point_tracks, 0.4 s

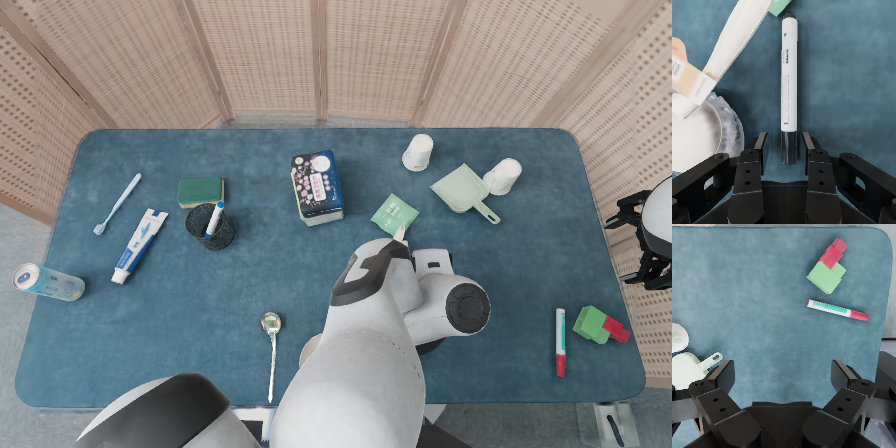R 476 46 607, -1 36 93, 2 93 -36, 85. L 172 151 827, -4 10 99, 100 -5 4, 30. Camera 856, 1 -36 -93
0: (684.0, 225.7, 0.495)
1: (610.0, 222.4, 0.626)
2: (629.1, 282.4, 0.588)
10: (425.9, 294.5, 0.708)
11: (421.6, 289.2, 0.829)
12: (400.2, 290.4, 0.826)

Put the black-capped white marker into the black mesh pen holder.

0: (684.0, 225.7, 0.495)
1: (610.0, 222.5, 0.626)
2: (629.1, 282.3, 0.588)
10: (426.2, 292.3, 0.714)
11: (422.7, 287.3, 0.834)
12: (401.2, 288.5, 0.833)
